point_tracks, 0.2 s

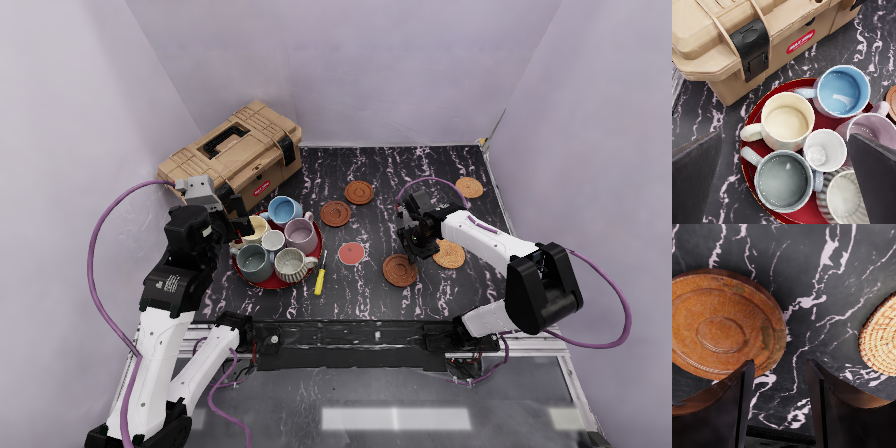R 246 103 861, -4 35 94, 94 -31 16, 39. L -267 -17 676, -14 -60 78, 98 -20 2, 92. Camera 852, -3 -51 -86
0: (429.8, 246.9, 0.749)
1: (407.4, 260.8, 0.857)
2: (424.5, 254.4, 0.866)
10: (215.4, 250.9, 0.582)
11: (248.1, 212.7, 0.677)
12: (202.4, 221.7, 0.675)

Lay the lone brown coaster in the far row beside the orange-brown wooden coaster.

0: (429.1, 247.6, 0.753)
1: (406.9, 261.4, 0.860)
2: (423.7, 255.1, 0.870)
10: (215.4, 251.0, 0.582)
11: (248.1, 212.6, 0.677)
12: (202.4, 221.7, 0.675)
